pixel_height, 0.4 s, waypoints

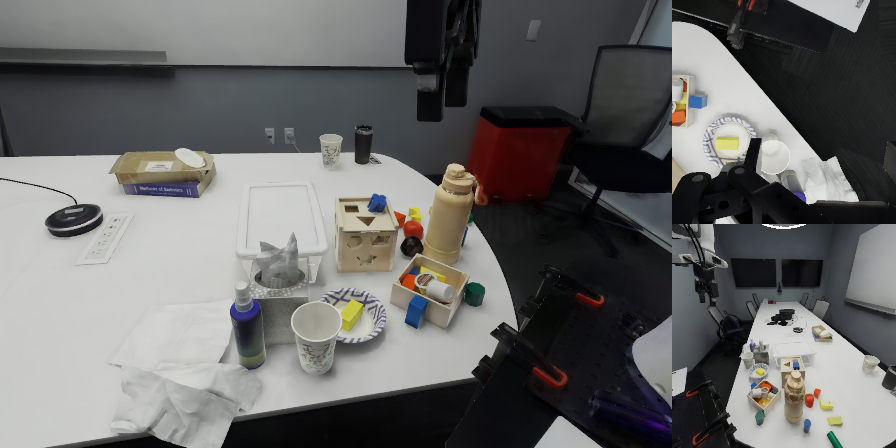R 108 102 346, 11 98 -17, -50 -10 -86, 88. Camera 605, 2 56 83, 100 -4 0

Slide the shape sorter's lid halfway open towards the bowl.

R428125481502509501456
